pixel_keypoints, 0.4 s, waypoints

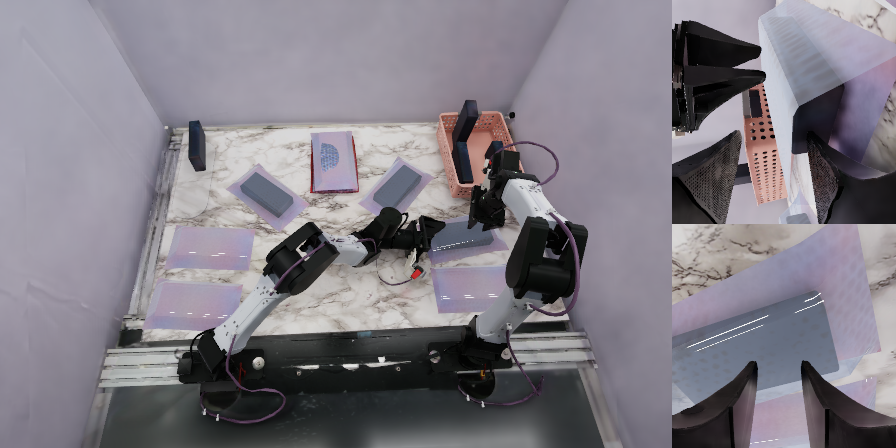R 398 -1 1034, 5 22 98, 98 17 -9, 35. L 281 24 1029, 98 10 17, -20 52 83, 52. Camera 959, 1 -49 -87

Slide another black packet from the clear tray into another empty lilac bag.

R654488505630503503647508504 L559508505593527507605505501
